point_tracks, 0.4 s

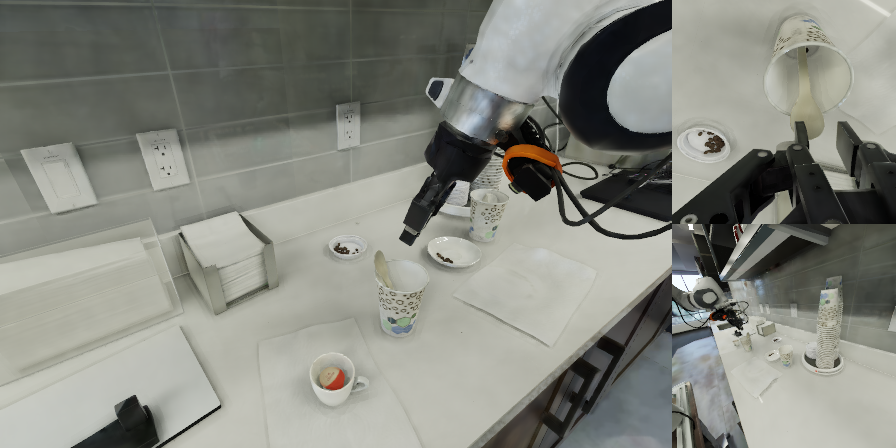R 114 12 486, -27 74 62, -52 42 -74, 27. Camera 447, -3 -88 -48
0: (452.1, 163.3, 0.412)
1: (417.8, 225.2, 0.504)
2: (406.8, 239.0, 0.469)

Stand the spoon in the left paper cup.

0: (452.7, 163.2, 0.412)
1: (422.4, 219.8, 0.518)
2: (402.1, 245.5, 0.454)
